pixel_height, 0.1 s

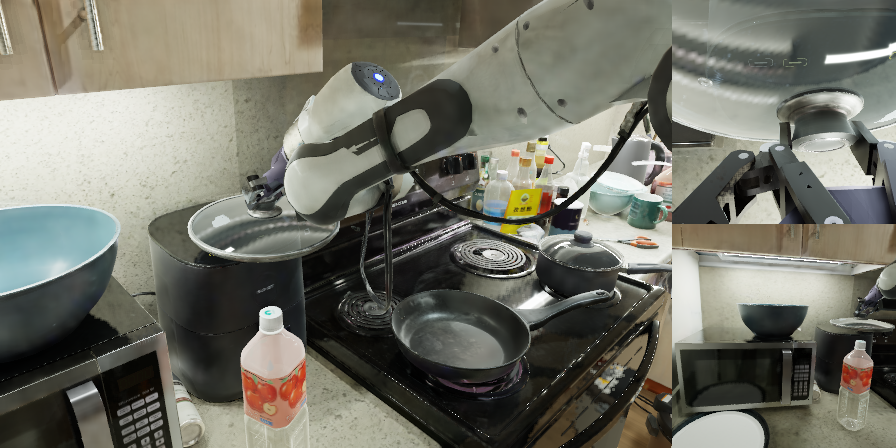R -128 291 809, -52 65 55, -73 -1 -68, 47. Camera 619, 0 39 92, 100 0 0

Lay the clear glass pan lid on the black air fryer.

R240197322499500500459
